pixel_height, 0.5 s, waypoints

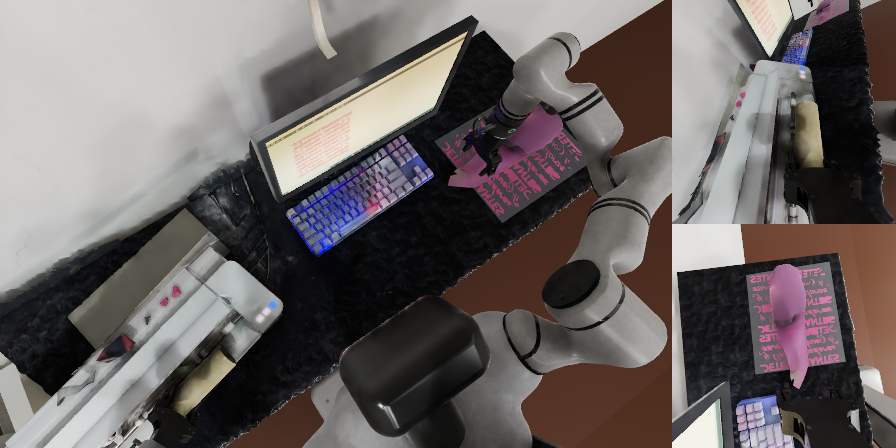R 313 821 411, -1 100 0, 45 0 -89, 63. L -296 852 -89, 3 75 66, 70 45 -55, 42. Camera 934, 0 95 30, 100 0 0

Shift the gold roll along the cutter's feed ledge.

R477159113500500500501 L182399080495496491458
